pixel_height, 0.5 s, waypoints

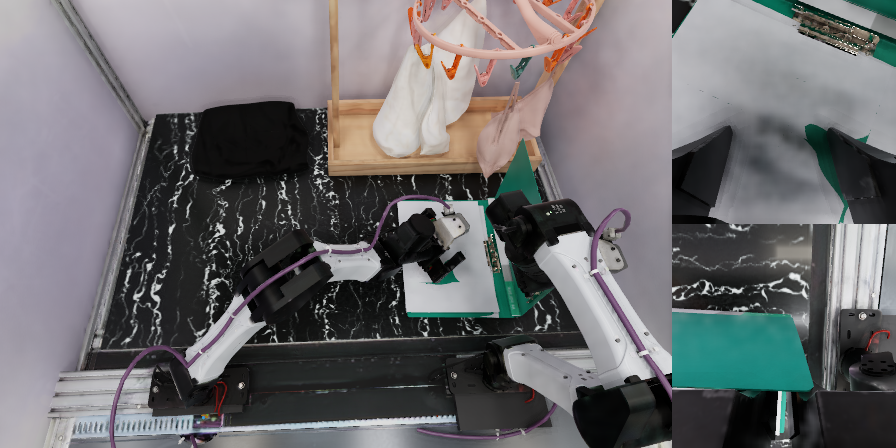R 371 713 256, 64 77 2, 4 -1 -100, 6. L 246 878 404, 80 47 37, 42 0 -91, 91. Camera 899, -1 88 48, 100 1 0

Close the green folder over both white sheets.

R542284184501497491494 L450254011499500501501
